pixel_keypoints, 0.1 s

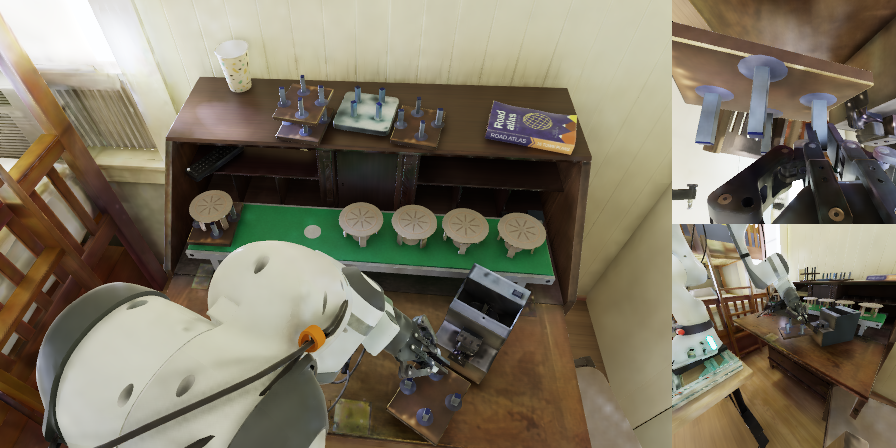R 202 274 854, 75 59 29, 34 -73 59, 14. Camera 947, -4 -63 -77

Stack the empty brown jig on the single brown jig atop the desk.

R553632415602682433603667425
